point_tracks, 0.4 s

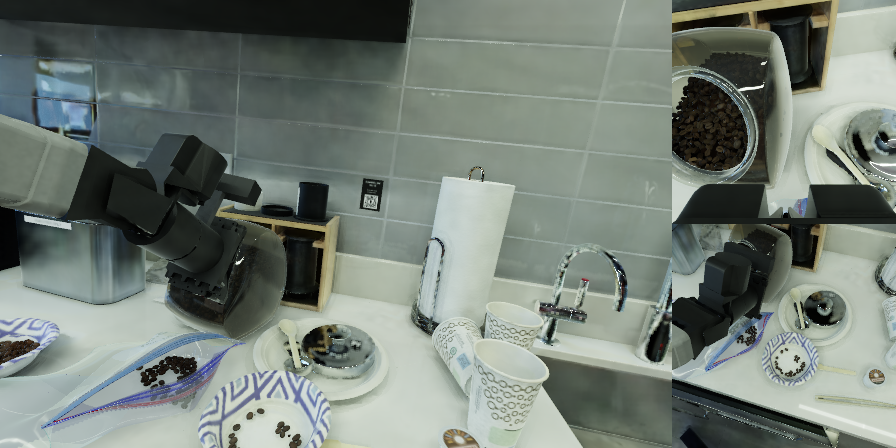R -170 108 481, 13 39 91, 94 24 -24, 3. Camera 342, 11 -97 -20
0: (171.5, 278.2, 0.371)
1: (212.9, 295.5, 0.483)
2: (226.6, 300.2, 0.478)

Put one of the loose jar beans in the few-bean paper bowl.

0: (179.4, 305.9, 0.321)
1: (231.1, 322.8, 0.430)
2: (244.7, 328.5, 0.423)
